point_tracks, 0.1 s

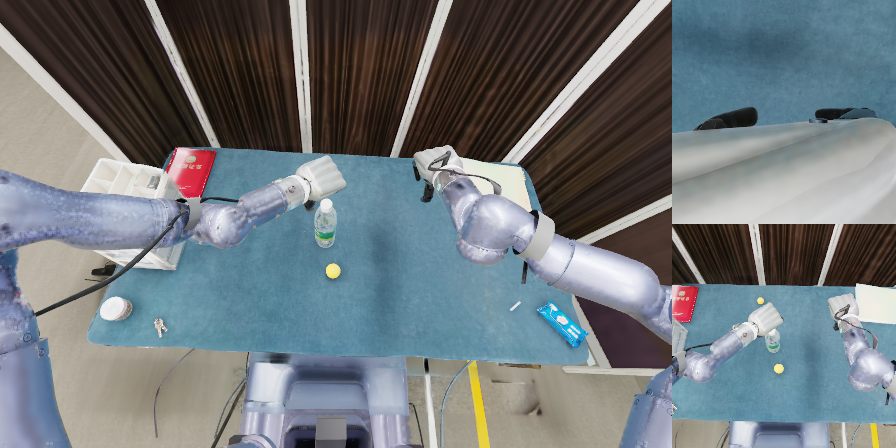R 205 -84 634, -7 47 88, -6 -88 46, 53, tips -3 89 122, -14 132 142, -18 79 85, -37 77 79, -49 76 65. L -36 -60 646, 5 50 86, 73 -61 32, 61, tips 15 84 126, 30 134 143, 28 79 84, 40 80 69, 58 77 63. Camera 794, 4 -46 -89
0: (443.4, 153.4, 0.528)
1: (425.5, 201.8, 0.617)
2: (419.0, 176.5, 0.651)
3: (-0.003, 0.089, 0.122)
4: (-0.014, 0.132, 0.142)
5: (-0.018, 0.079, 0.085)
6: (-0.037, 0.077, 0.079)
7: (-0.049, 0.076, 0.065)
10: (315.6, 164.8, 0.542)
11: (333.4, 189.6, 0.659)
12: (308.5, 209.2, 0.633)
13: (0.015, 0.084, 0.126)
14: (0.030, 0.134, 0.143)
15: (0.028, 0.079, 0.084)
16: (0.040, 0.080, 0.069)
17: (0.058, 0.077, 0.063)

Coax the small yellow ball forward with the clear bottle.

0: (443.4, 153.4, 0.528)
1: (425.8, 203.0, 0.615)
2: (418.7, 175.4, 0.652)
3: (-0.003, 0.089, 0.121)
10: (320.3, 164.4, 0.544)
11: (336.4, 190.1, 0.660)
12: (312.2, 208.4, 0.634)
13: (0.015, 0.083, 0.127)
14: (0.030, 0.135, 0.144)
